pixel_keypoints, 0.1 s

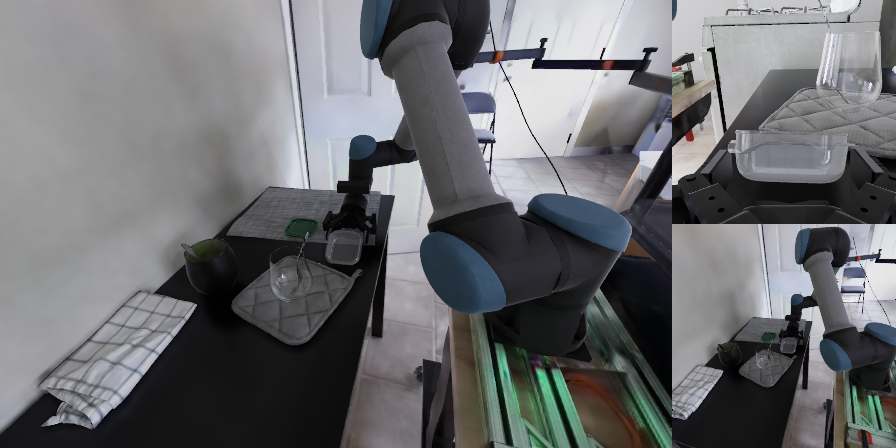R 27 42 727, -20 68 -70, -97 -7 21, 85. Camera 467, -6 -84 -54

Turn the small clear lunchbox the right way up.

R517474485532529504490523506
